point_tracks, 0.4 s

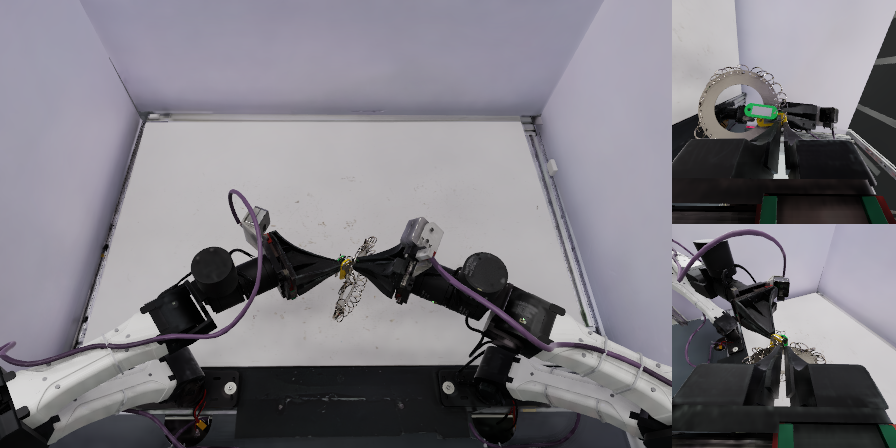R 43 64 709, -90 -36 24, 43 -78 46, 2. L -9 65 710, 88 -38 29, 0 -61 -79, 3. Camera 946, 0 -52 -86
0: (432.8, 292.7, 0.680)
1: (359.4, 269.3, 0.704)
2: (364.9, 258.1, 0.714)
10: (261.9, 295.0, 0.675)
11: (330.4, 260.0, 0.700)
12: (330.5, 267.6, 0.719)

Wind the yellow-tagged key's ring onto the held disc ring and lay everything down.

0: (426.2, 309.1, 0.677)
1: (358.1, 274.8, 0.712)
2: (364.7, 266.0, 0.722)
10: (267.2, 300.6, 0.659)
11: (328.4, 256.8, 0.706)
12: (328.7, 264.7, 0.720)
